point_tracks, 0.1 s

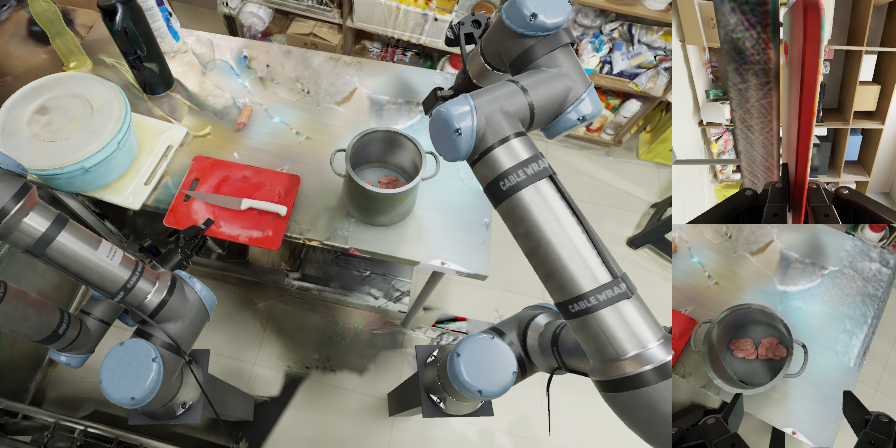R 232 -222 821, -8 17 98, 97 -20 12, 88. L -352 -1 1138, 56 -74 38, 0 -45 -89, 9. Camera 1022, 1 -46 -89
0: (476.8, 83.0, 0.703)
1: (426.3, 118.1, 0.814)
2: (476.7, 109.0, 0.827)
10: (179.1, 257.0, 1.093)
11: (207.9, 221.3, 1.125)
12: (210.8, 226.1, 1.151)

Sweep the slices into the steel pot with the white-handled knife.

0: (476.9, 83.0, 0.703)
1: (426.4, 118.1, 0.814)
2: (476.7, 109.0, 0.827)
10: (179.6, 257.6, 1.097)
11: (208.7, 222.8, 1.133)
12: (210.7, 226.0, 1.151)
